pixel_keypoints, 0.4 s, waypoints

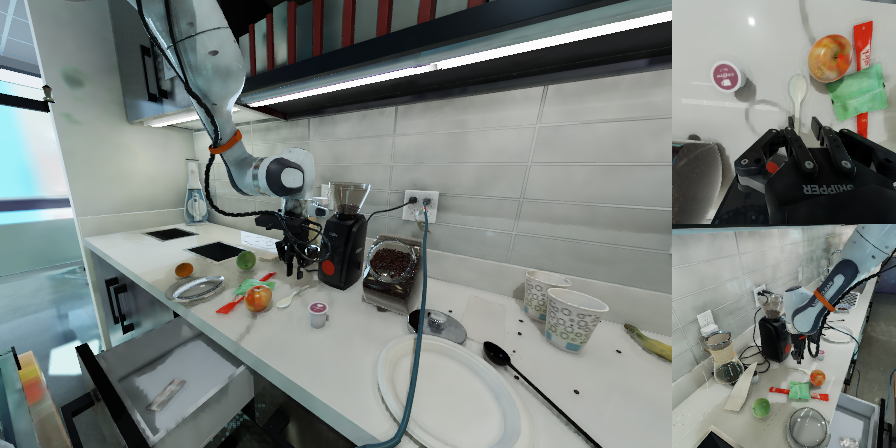R -121 145 625, -6 99 15, -89 -12 43, 34. Camera 355, 4 -98 -21

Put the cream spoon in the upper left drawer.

R460540511466602513451595510
